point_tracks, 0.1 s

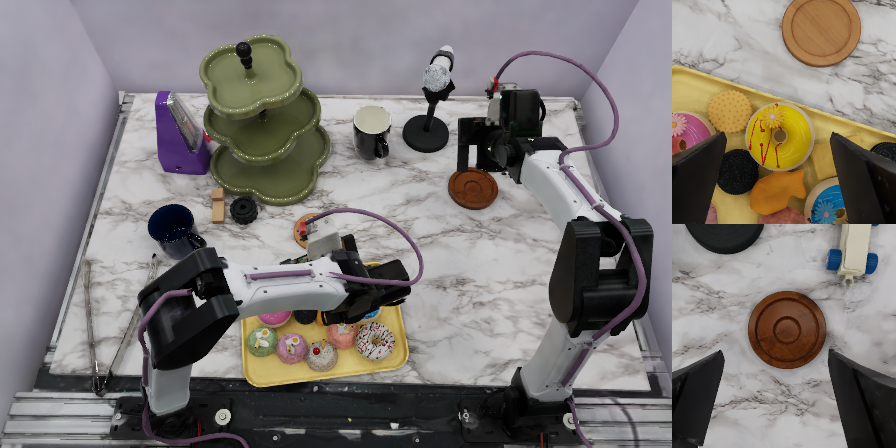R 295 -132 1032, -3 -25 97, 100 -4 3, 86. L -34 96 968, -36 -32 88, 90 -37 23, 86. Camera 955, 0 -51 -86
0: (503.6, 167.2, 0.916)
1: (456.6, 159.3, 1.031)
2: (508.7, 157.4, 1.034)
10: (341.2, 304.5, 0.863)
11: (343.1, 264.1, 0.980)
12: (292.2, 286.3, 0.956)

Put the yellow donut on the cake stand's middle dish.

10: (347.0, 301.4, 0.875)
11: (342.2, 261.9, 0.992)
12: (294.7, 288.7, 0.964)
